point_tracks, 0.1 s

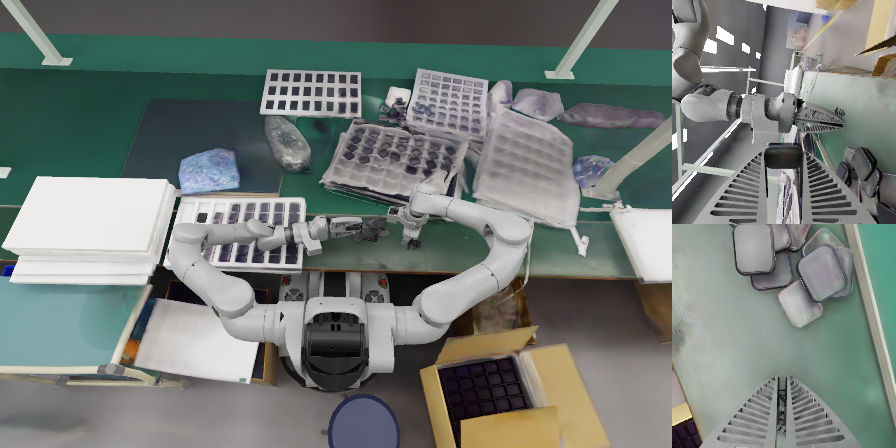R 277 72 1437, -1 49 87, 31 -83 46, 7. L 80 4 1313, 98 -14 11, -1 62 79, 42. Camera 1311, 1 -47 -88
0: (410.2, 227.6, 1.332)
1: (403.8, 244.7, 1.430)
2: (405.3, 239.0, 1.443)
10: (325.5, 229.5, 1.299)
11: (357.2, 230.0, 1.337)
12: (358.0, 219.7, 1.288)

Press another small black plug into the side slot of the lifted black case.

0: (411.5, 225.1, 1.313)
1: (404.5, 242.1, 1.413)
2: (405.6, 237.3, 1.423)
10: (325.5, 229.4, 1.299)
11: (357.2, 229.7, 1.336)
12: (358.0, 220.0, 1.290)
